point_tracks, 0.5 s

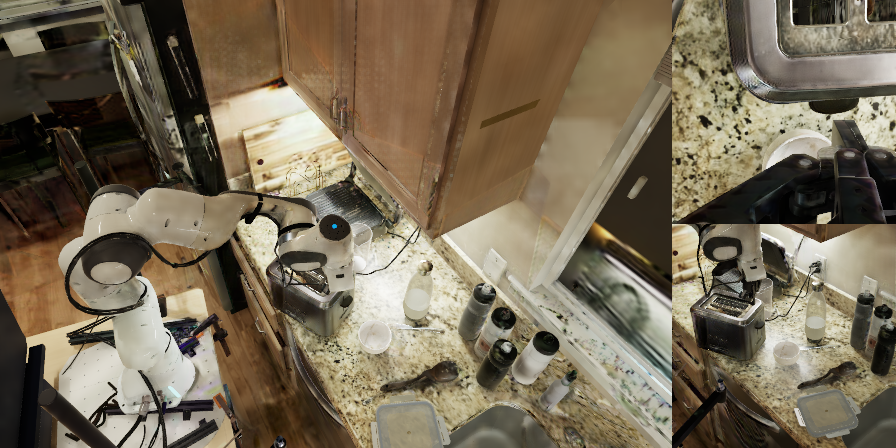R 6 180 1286, 2 50 86, 59 -70 40, 0. Camera 1340, 0 -67 -74
0: (337.5, 268.6, 1.183)
1: (336.1, 288.3, 1.283)
2: (340.1, 283.1, 1.290)

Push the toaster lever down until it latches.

0: (360.1, 294.7, 1.217)
1: (351.8, 300.4, 1.330)
2: (355.9, 295.2, 1.335)
